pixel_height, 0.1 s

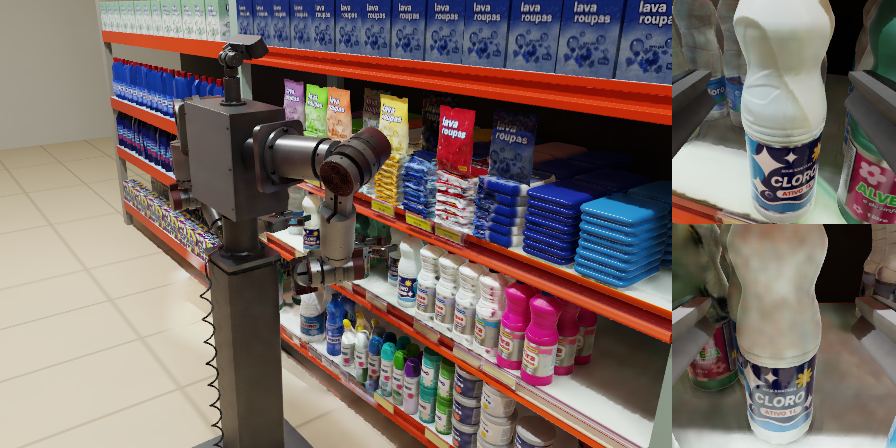R 167 723 1799, 78 9 62, 63 1 -78, 75. L -131 721 2076, 59 8 81, 81 0 -59, 72. Camera 892, 0 34 94, 100 0 0

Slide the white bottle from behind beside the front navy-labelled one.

R387243169500500500501 L301215171500500500501
